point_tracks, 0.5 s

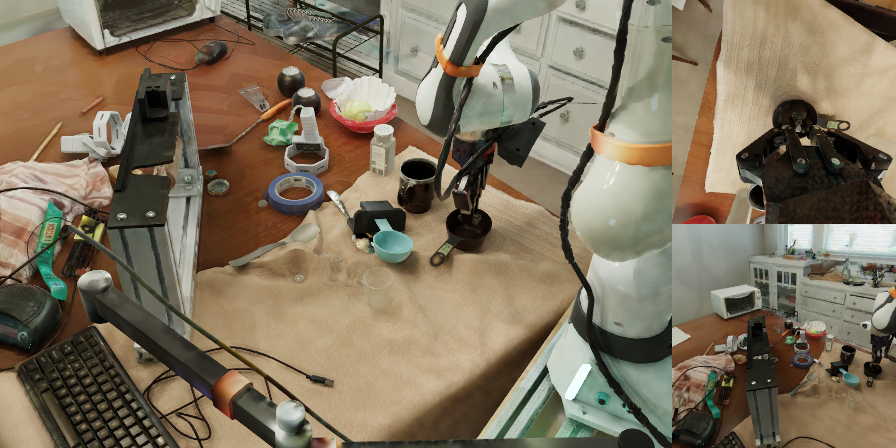R 240 -18 1370, 4 83 56, -46 51 -73, 22. Camera 948, 0 -76 -65
0: (473.5, 155.2, 1.304)
1: (473.4, 208.0, 1.386)
2: (465.5, 219.7, 1.355)

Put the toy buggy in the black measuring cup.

0: (470.5, 169.8, 1.329)
1: (468.9, 223.7, 1.404)
2: (465.2, 229.4, 1.389)
